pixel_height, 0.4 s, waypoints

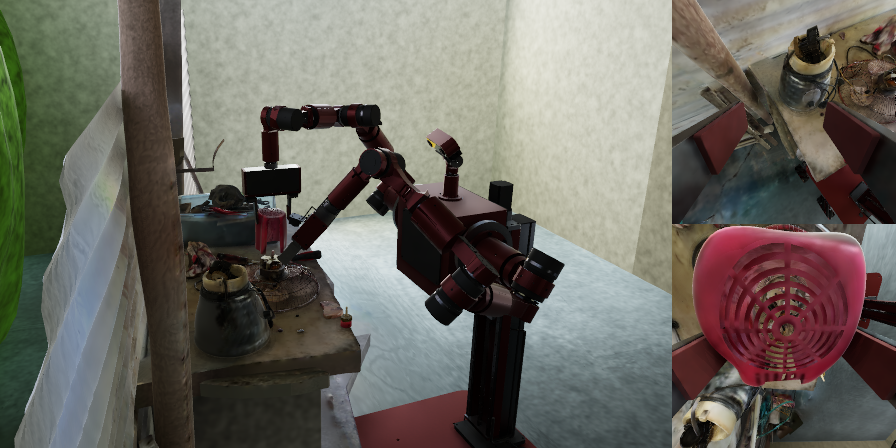R -180 610 1728, 0 100 -1, 95 0 30, 86. L -103 555 1338, -62 76 16, 25 0 97, 65. Base. Head -12 35. Camera 848, 0 34 94, 100 0 0

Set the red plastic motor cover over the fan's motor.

R274228207500500500486 L290252292500500500499 B500500500 E500500
